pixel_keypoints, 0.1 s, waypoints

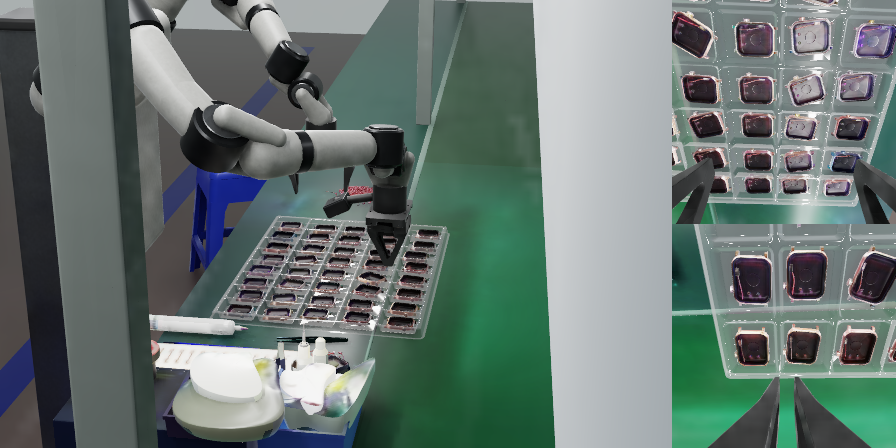R 89 58 1866, 0 94 35, 20 -35 92, 9. L -28 -66 2063, -1 93 37, -99 -6 13, 89. Camera 830, 0 -93 -36

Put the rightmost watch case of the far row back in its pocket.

R552450500550555499554544502
